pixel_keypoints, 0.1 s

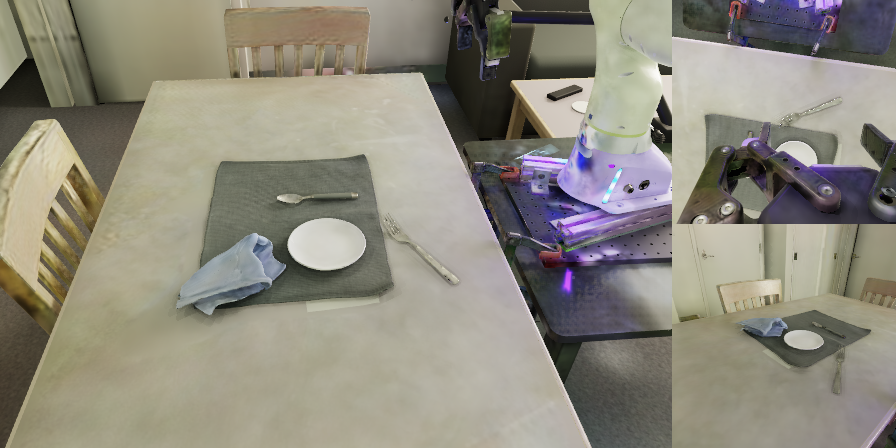R 206 -237 831, 10 70 71, 20 69 -70, 88. Camera 689, 0 -77 -63

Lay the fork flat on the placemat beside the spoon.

R628201544622291532627342538
